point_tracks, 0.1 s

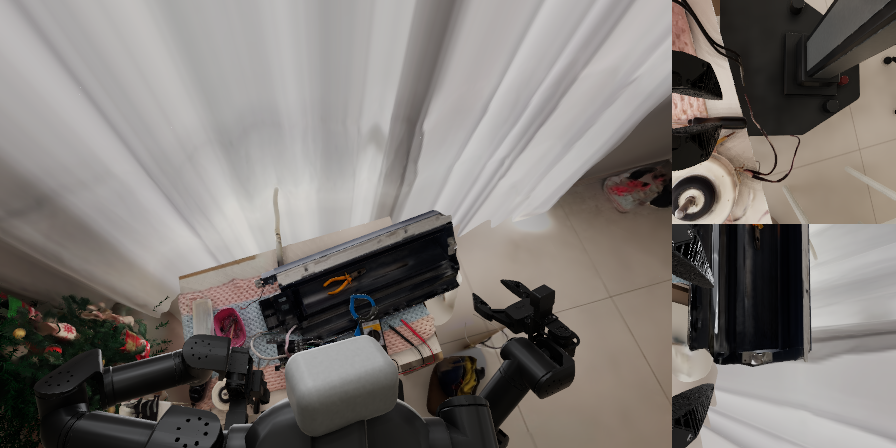R 422 175 1134, -37 -42 83, 91 -35 23, 92. L -221 500 1129, 3 66 75, -100 3 2, 22. Camera 1312, 1 -41 -91
0: (516.7, 311.6, 1.035)
1: (468.6, 293.6, 1.121)
2: (501.4, 278.4, 1.147)
10: (249.0, 386.4, 1.040)
11: (249.9, 401.8, 1.130)
12: (264.9, 401.5, 1.129)

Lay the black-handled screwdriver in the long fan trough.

10: (252.5, 388.3, 1.044)
11: (250.7, 401.2, 1.137)
12: (266.1, 401.2, 1.138)
